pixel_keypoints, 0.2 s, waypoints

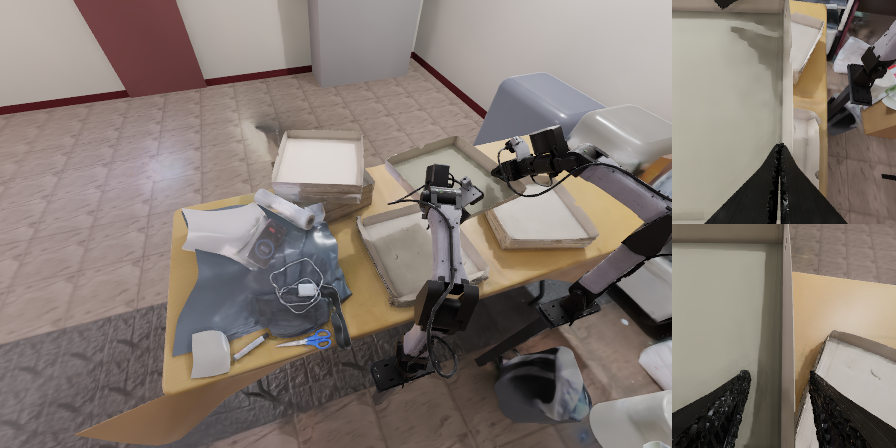R 577 -187 986, -29 -5 96, 91 -34 26, 52. L 371 -23 847, 69 15 70, 43 70 -57, 3. Camera 950, 0 -62 -78

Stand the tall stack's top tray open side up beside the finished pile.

R694417509654429507669421508 L604477506623491509619486503
